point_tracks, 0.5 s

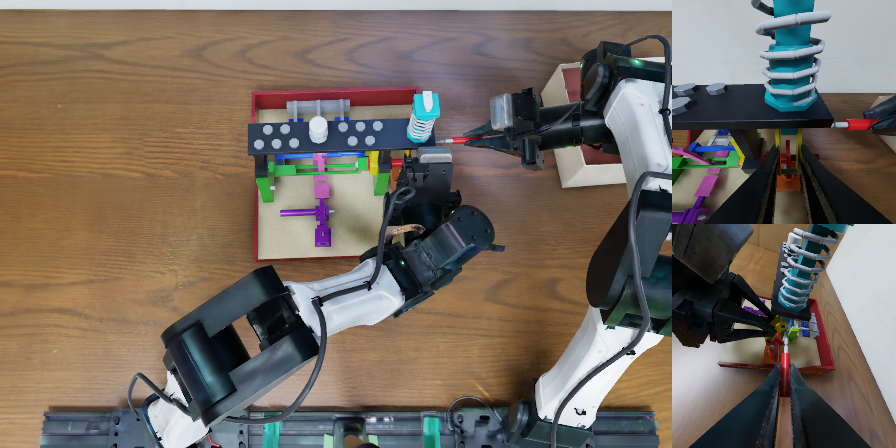R 197 -122 803, -87 6 49, -3 -100 6, 9. L 114 -90 821, -4 -84 55, 100 -4 2, 22. Camera 900, 0 -32 -95
0: (563.5, 126.4, 0.745)
1: (474.2, 148.8, 0.802)
2: (473.2, 128.7, 0.804)
10: (424.9, 231.8, 0.755)
11: (428.9, 161.7, 0.821)
12: (399.9, 162.7, 0.820)

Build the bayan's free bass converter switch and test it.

0: (560.6, 127.2, 0.744)
1: (471.1, 146.6, 0.801)
2: (470.3, 132.7, 0.802)
10: (425.1, 228.9, 0.751)
11: (421.5, 158.9, 0.817)
12: (407.7, 159.4, 0.816)
